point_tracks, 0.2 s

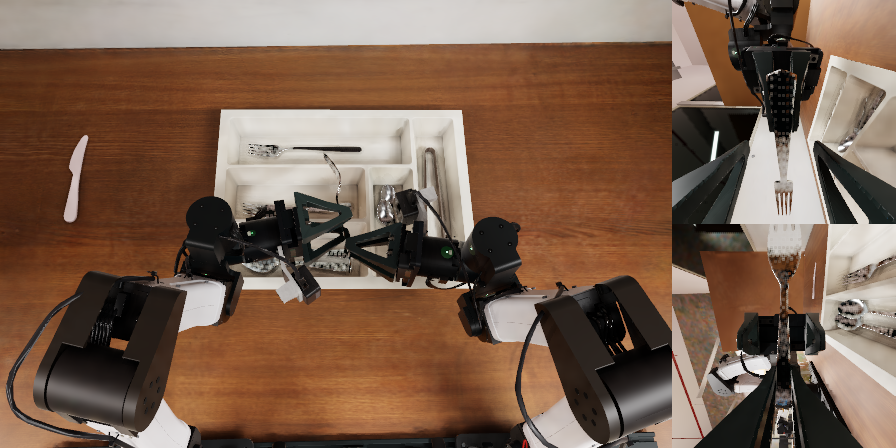R 25 32 760, -99 -13 5, 0 39 92, 15. L 9 0 772, 98 -19 10, -2 39 92, 68. Camera 886, 1 -37 -93
0: (440.0, 258.5, 0.754)
1: (354.4, 242.5, 0.744)
2: (353.5, 251.4, 0.776)
10: (258.2, 240.1, 0.760)
11: (341.4, 235.5, 0.812)
12: (343.1, 211.2, 0.731)

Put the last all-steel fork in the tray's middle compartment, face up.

0: (440.0, 258.2, 0.752)
1: (354.0, 244.1, 0.748)
2: (353.5, 249.0, 0.766)
10: (258.3, 238.9, 0.760)
11: (341.6, 234.4, 0.813)
12: (343.3, 209.7, 0.730)
